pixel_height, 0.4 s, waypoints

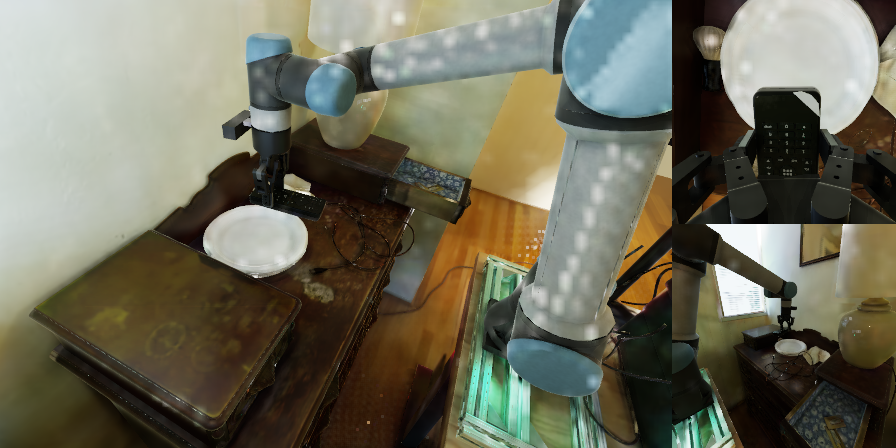R -87 427 591, 3 100 -4, 25 3 97, 53. Camera 609, 8 64 76, 99 -12 0

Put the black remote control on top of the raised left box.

R218246171500483500460
